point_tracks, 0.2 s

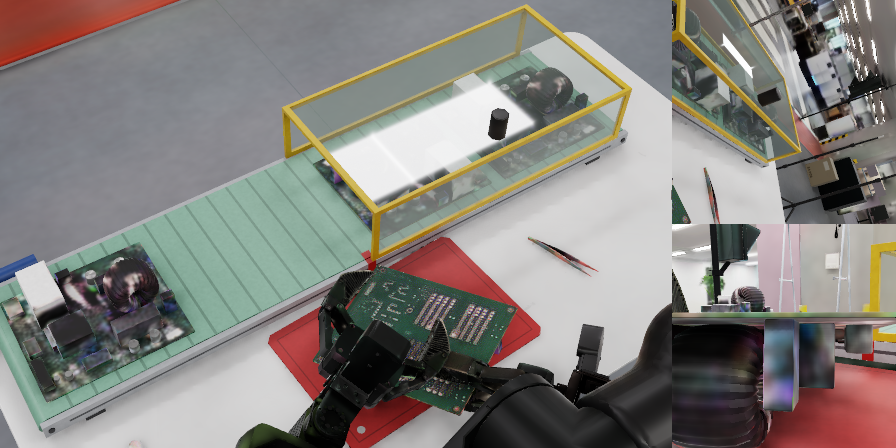R 115 192 1240, -89 -20 40, 16 70 69, 24. L 91 79 1167, 45 -58 68, 81 58 -5, 93. Camera 1128, 0 -65 -76
0: (514.1, 397.4, 1.191)
1: (423.0, 361.9, 1.225)
2: (426.1, 382.1, 1.255)
10: (368.4, 355.0, 1.086)
11: (448.4, 316.0, 1.165)
12: (372.6, 262.0, 1.170)

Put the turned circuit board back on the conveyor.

0: (528.8, 384.1, 1.181)
1: (438.0, 350.6, 1.220)
2: (438.7, 359.9, 1.234)
10: (368.4, 355.0, 1.086)
11: (448.4, 316.0, 1.164)
12: (372.7, 262.0, 1.170)
